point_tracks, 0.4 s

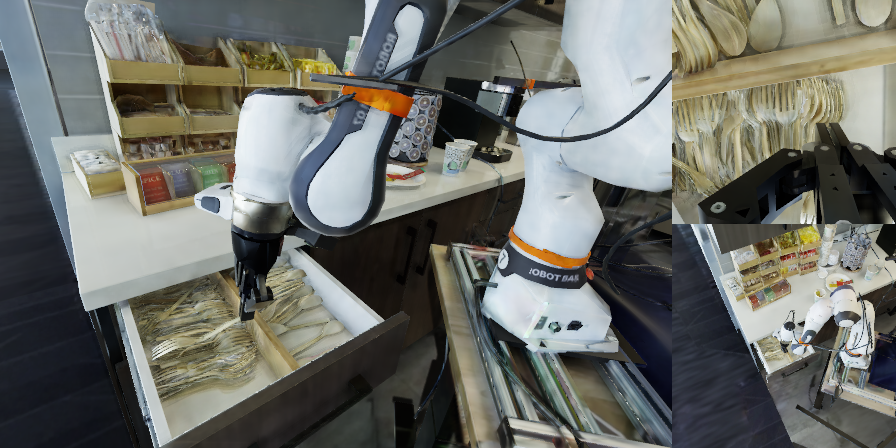R -146 143 530, -22 88 42, 47 47 -75, 6. Camera 361, 9 -89 -46
0: (255.7, 249.2, 0.480)
1: (245.0, 306.3, 0.540)
2: (249.1, 316.8, 0.521)

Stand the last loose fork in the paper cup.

0: (264.1, 209.8, 0.477)
1: (265.8, 272.6, 0.540)
2: (268.9, 279.5, 0.524)
